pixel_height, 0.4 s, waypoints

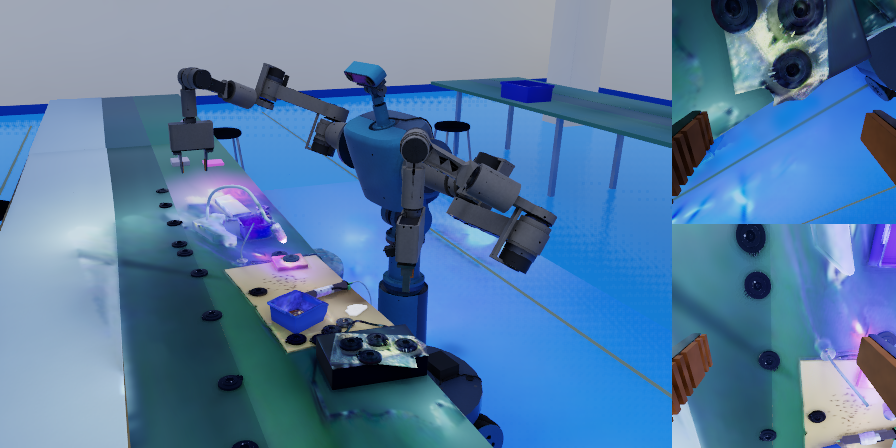R -464 534 1994, 0 100 -1, 93 0 36, 68. L 160 590 1262, -1 100 0, 23 1 97, 68. Base. Head 0 40. Camera 827, 0 34 94, 100 0 0

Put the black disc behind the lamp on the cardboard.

R194168294500500500500 L408279237 B520499506 E500500
